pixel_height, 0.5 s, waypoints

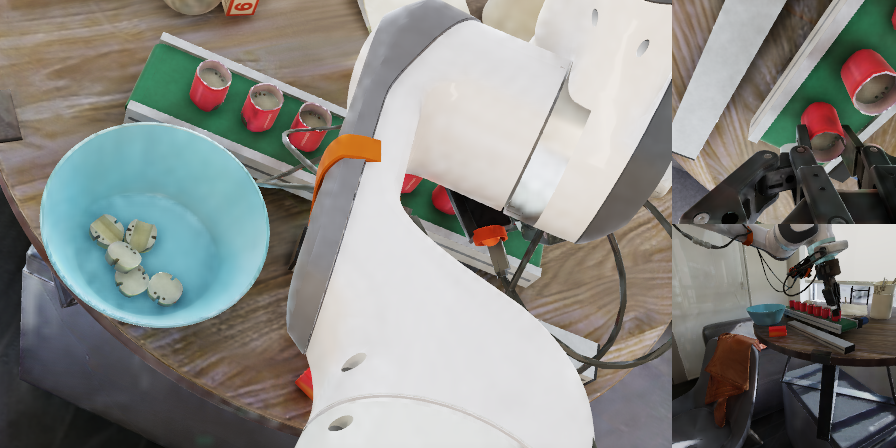R 372 637 379, 25 97 7, -28 1 96, 29. Camera 711, 28 85 45, 95 -31 0

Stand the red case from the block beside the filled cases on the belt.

R512203077500500500471
